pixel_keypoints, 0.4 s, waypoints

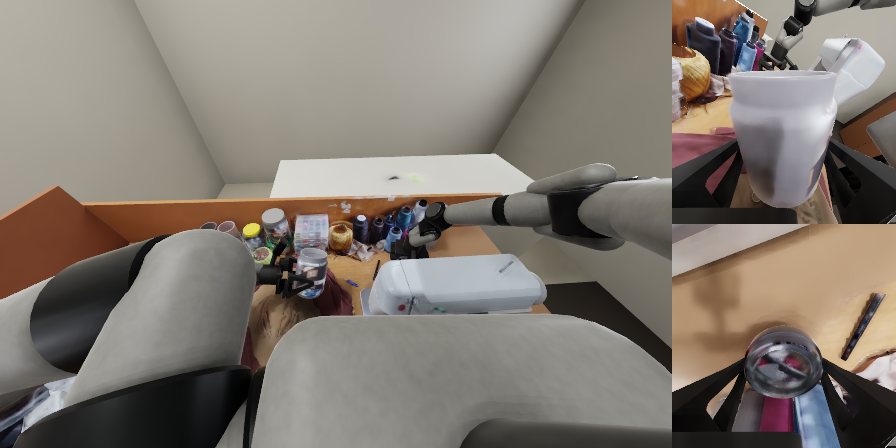R 260 147 712, 1 71 70, -98 -13 15, 82. L -82 155 566, 97 9 23, 21 24 -95, 86. Base. Camera 653, 0 -70 -72

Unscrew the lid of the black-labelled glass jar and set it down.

R576530516575562519558559510 L431573504473584536472569468 B500500500
